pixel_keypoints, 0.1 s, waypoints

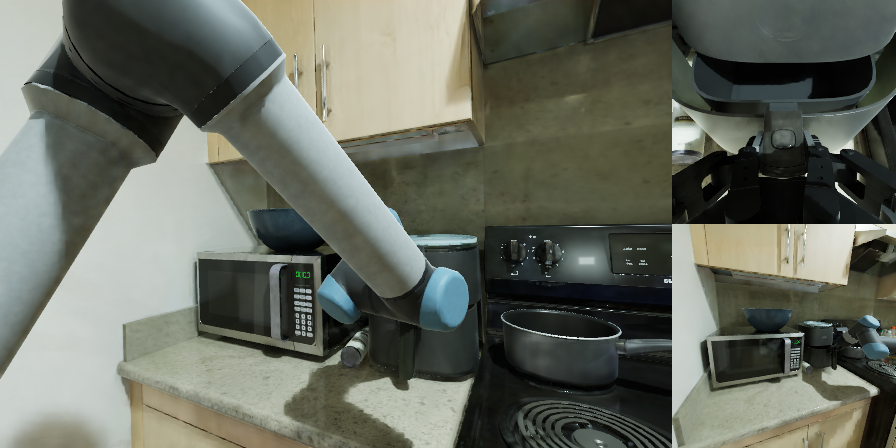R 162 211 721, 32 73 60, 90 -3 -44, 31. Camera 308, -3 -100 0

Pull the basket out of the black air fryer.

R558594470566645463575646481
